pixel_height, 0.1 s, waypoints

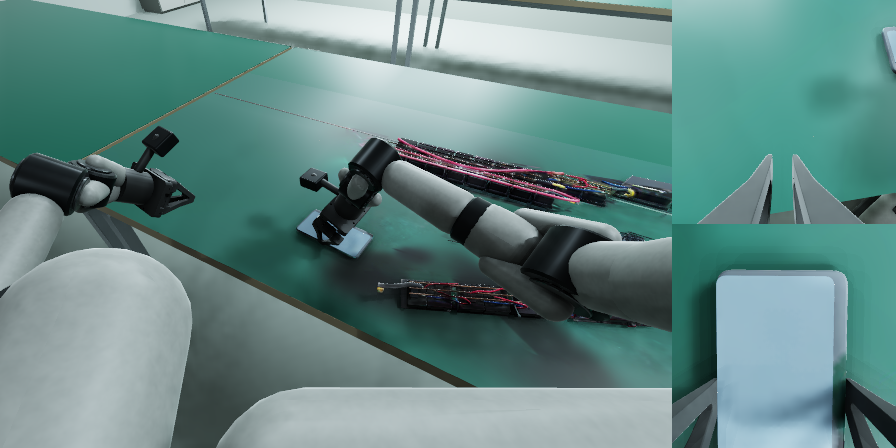R -12 520 500, -35 91 23, 55 0 84, 76. L -296 420 496, 43 70 57, 80 1 -60, 12. Base. Camera 535, -1 71 70, 100 1 0

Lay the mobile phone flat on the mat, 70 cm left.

R333230015499500500464 L187197115500499501501 B500500500
